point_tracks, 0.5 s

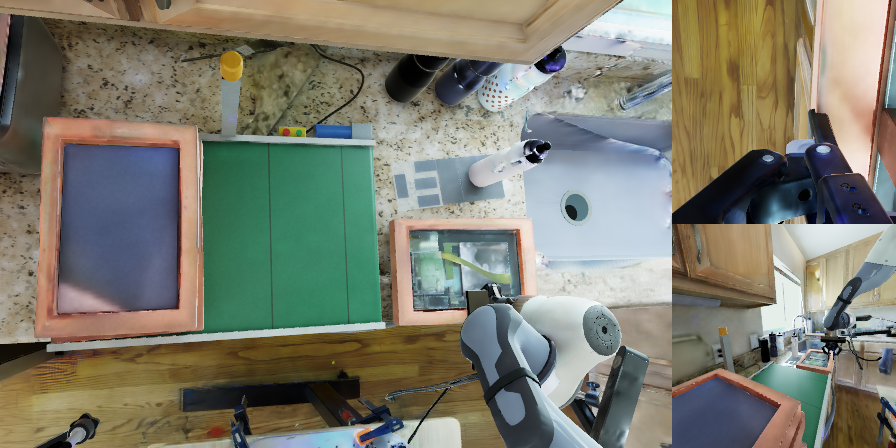R 289 191 947, -24 14 96, -3 -99 13, 25. Camera 934, 24 -13 -96
0: (508.5, 318.6, 0.832)
1: (474.7, 325.8, 0.944)
2: (473.2, 304.2, 0.950)

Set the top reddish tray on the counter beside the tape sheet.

0: (502.8, 316.3, 0.854)
1: (469.9, 317.8, 0.968)
2: (469.2, 308.3, 0.971)
